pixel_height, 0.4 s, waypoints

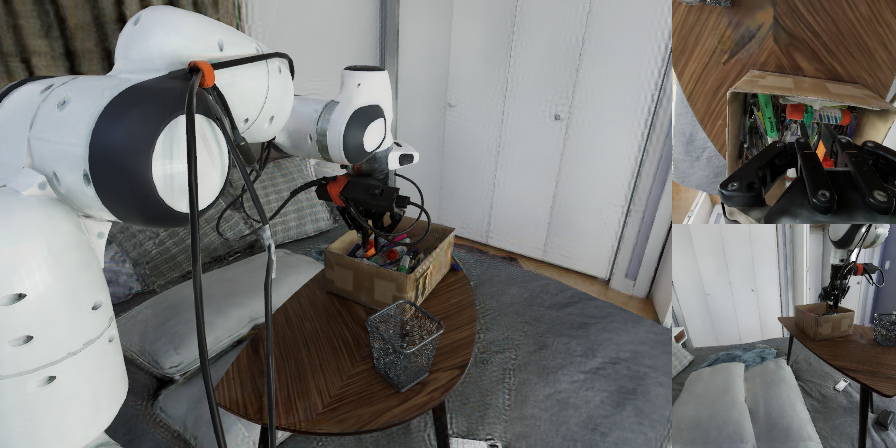R 59 445 780, 5 99 10, -91 0 42, 22. Camera 581, -1 46 89, 100 3 0

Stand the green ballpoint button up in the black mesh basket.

R373260092500500500500
